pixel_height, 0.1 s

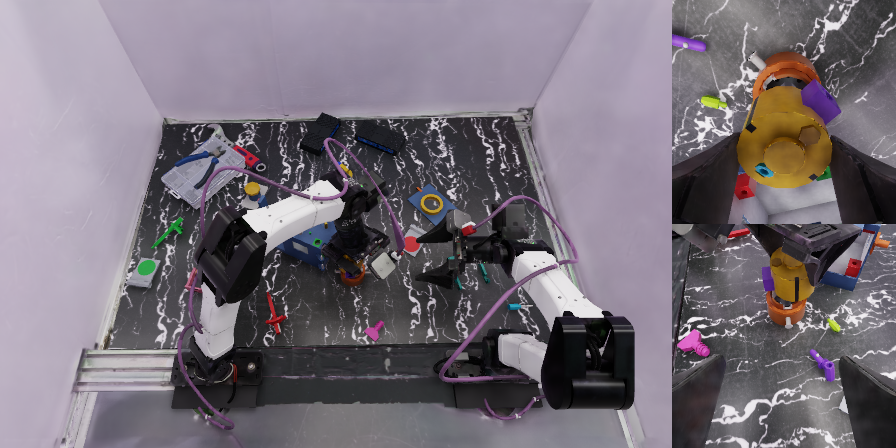R 175 816 385, -97 20 12, 12 1 99, 85. L 23 871 412, 23 94 -24, -71 -1 -70, 60. Camera 962, -1 87 50, 100 1 0

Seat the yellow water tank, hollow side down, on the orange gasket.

R421257146500500500501 L354262085497503496459
